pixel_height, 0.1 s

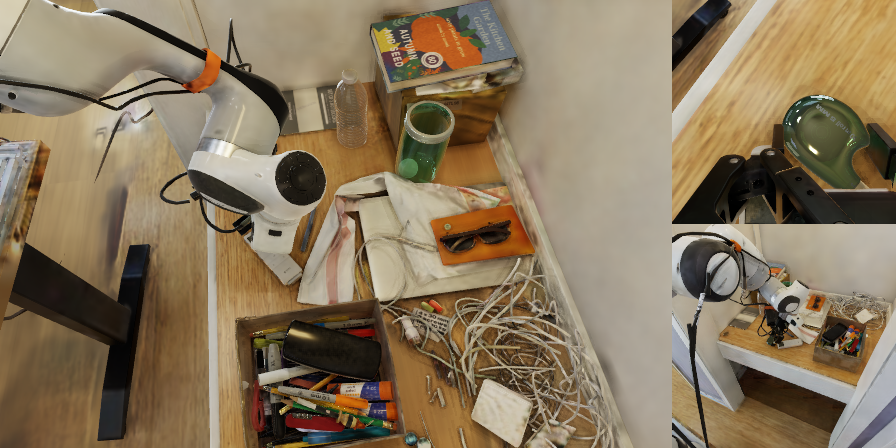R -153 755 415, -32 88 35, 73 0 68, 62. Camera 769, 0 89 46, 100 0 0

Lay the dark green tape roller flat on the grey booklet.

R259210019500500500460
